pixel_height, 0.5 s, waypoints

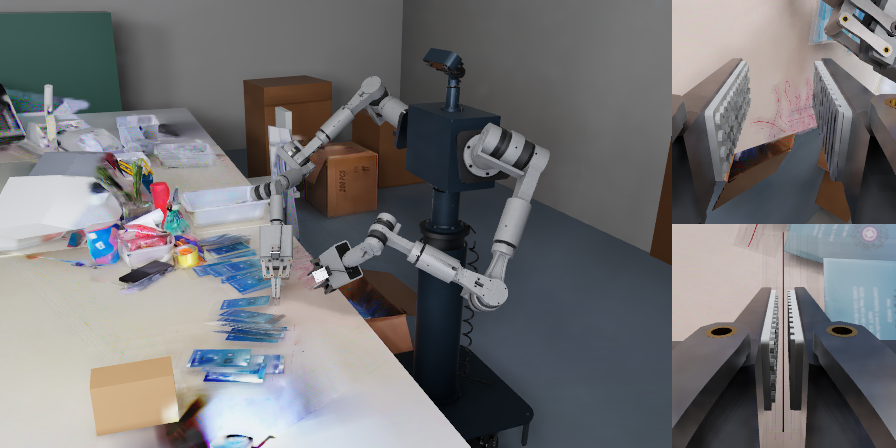R -169 798 1618, 3 76 -65, -100 1 -4, 4. L -53 726 1554, -42 58 70, -42 -81 42, 29. Camera 838, 0 34 94, 100 0 0

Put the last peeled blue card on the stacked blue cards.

R314274068472443475497 L307288075523491496501
